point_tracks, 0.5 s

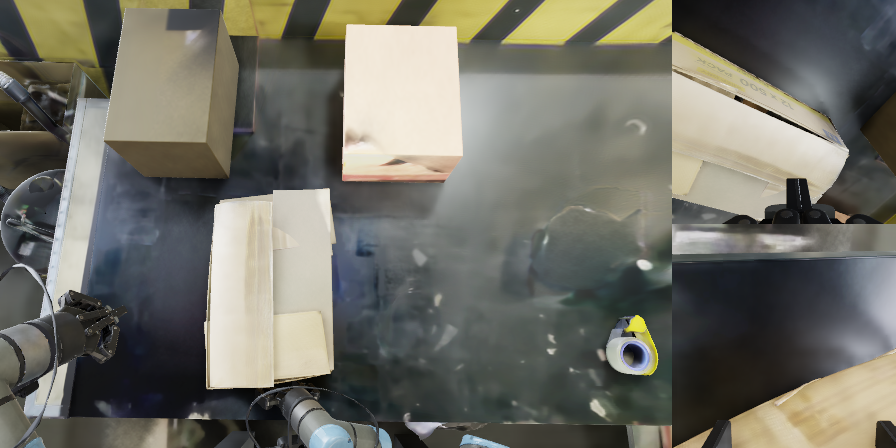R -150 405 1142, -49 -9 87, -86 -10 -50, 87. L -381 155 784, 21 -10 97, -57 -82 4, 0. Camera 1253, 1 -25 -97
0: (296.3, 404.1, 1.038)
1: (296.0, 381.7, 1.169)
2: (256.7, 385.1, 1.116)
10: (62.5, 336.7, 0.667)
11: (114.5, 308.3, 0.784)
12: (120.9, 317.9, 0.784)

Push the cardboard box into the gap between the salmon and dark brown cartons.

0: (296.9, 387.6, 1.028)
1: (296.4, 366.9, 1.158)
2: (256.7, 369.6, 1.105)
10: (62.5, 336.7, 0.667)
11: (114.5, 308.4, 0.784)
12: (120.9, 317.8, 0.784)
